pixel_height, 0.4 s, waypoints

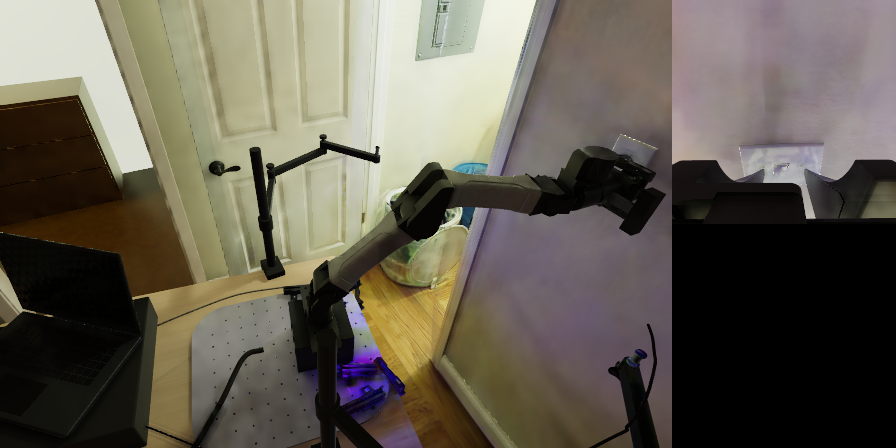R 625 419 717, 93 3 38, -3 100 -1, 59. Camera 771, 0 62 78, 100 0 0

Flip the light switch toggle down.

R617173344499500503463
